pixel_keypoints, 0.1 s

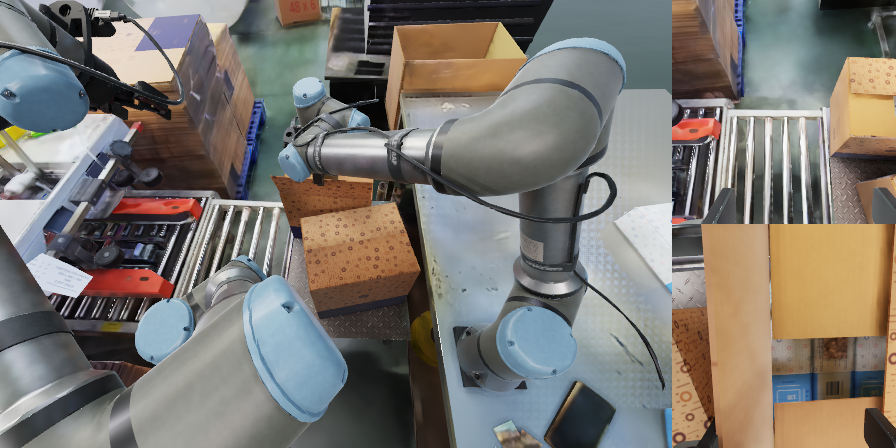R -43 -164 911, 5 44 89, 11 -89 44, 86. L -382 -221 566, 5 5 100, 100 2 -5, 87. Camera 1102, -4 -54 -84

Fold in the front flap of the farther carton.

R487363550487426530492389544 L260290500341339500288339500
